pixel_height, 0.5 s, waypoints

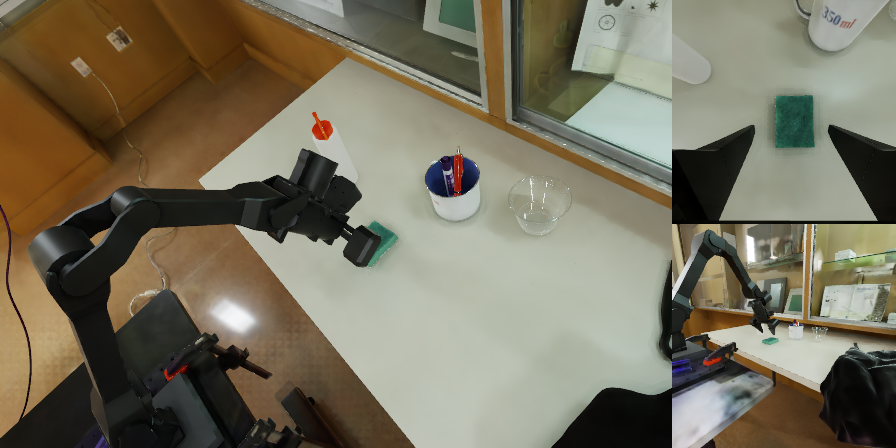R -185 640 432, 32 90 29, 68 0 -73, 86. Camera 704, -28 78 56, 94 34 0

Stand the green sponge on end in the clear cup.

R360249031500500500500
